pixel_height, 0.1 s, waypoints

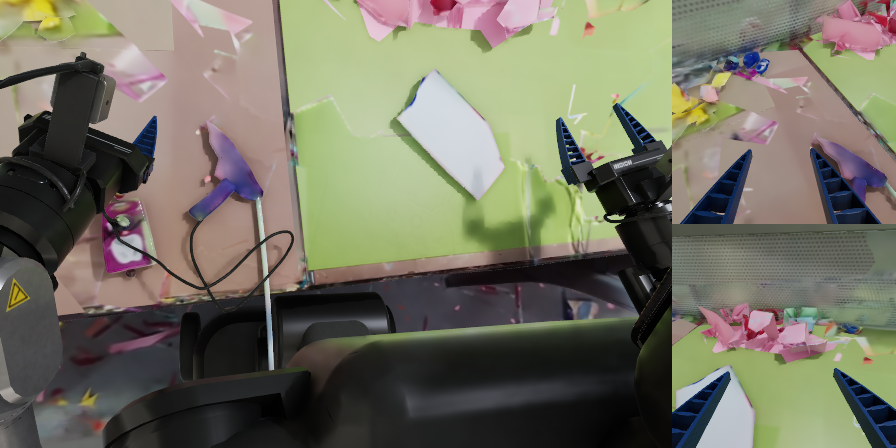R 517 548 218, -28 26 92, 96 0 29, 101. L -123 571 181, 26 60 75, 95 0 -32, 59. Camera 721, 23 97 10, 97 -23 0

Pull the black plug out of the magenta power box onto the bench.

L116132147501512499493
